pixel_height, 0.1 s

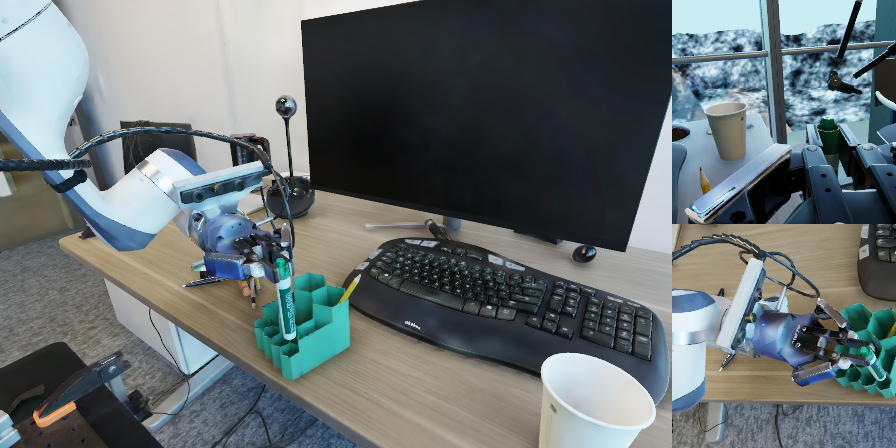R -80 221 392, 63 -2 -78, -78 4 -63, 18. Camera 388, -2 38 92, 100 4 0

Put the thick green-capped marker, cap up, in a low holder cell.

R278269168499501501482
